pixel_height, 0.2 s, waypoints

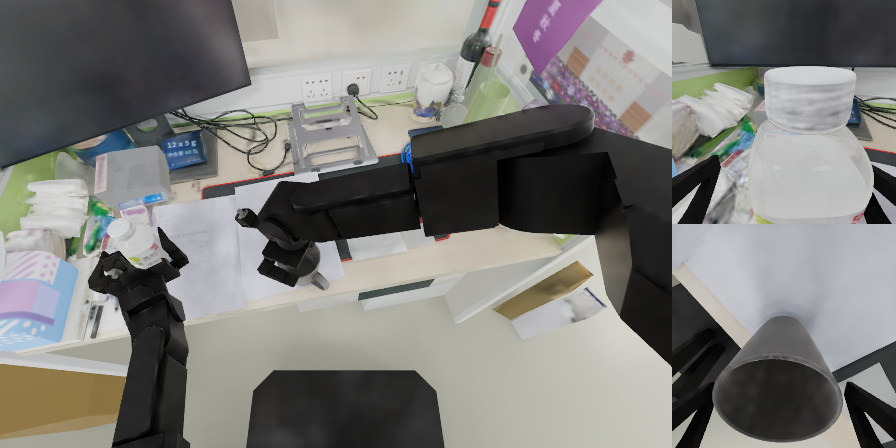R -74 531 237, 0 100 1, 38 -1 92, 99. L -393 519 258, -52 -2 85, 85 2 52, 99. Base. Camera 629, 0 86 50, 100 0 0

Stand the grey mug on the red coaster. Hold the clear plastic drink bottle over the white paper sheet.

R299258093500500500500 L134240113500497500500 B499500501
